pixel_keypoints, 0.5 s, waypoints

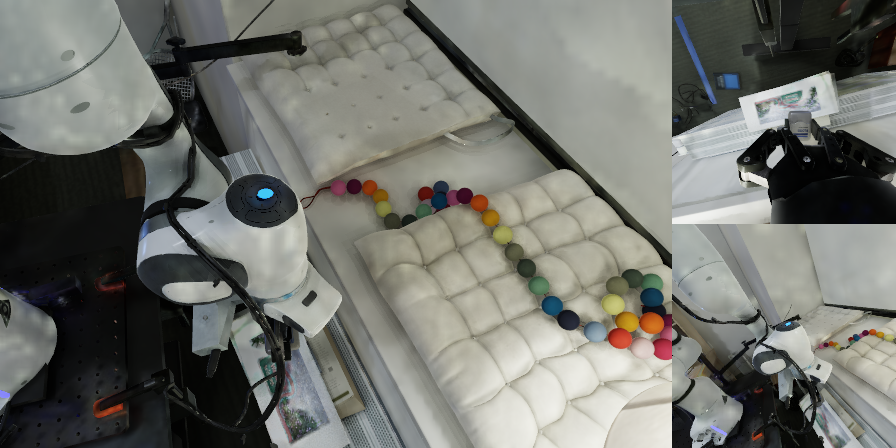R -87 178 753, -4 59 81, -15 -80 58, 41. Camera 897, 0 -58 -81

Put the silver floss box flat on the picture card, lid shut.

R451652592458704597456687565
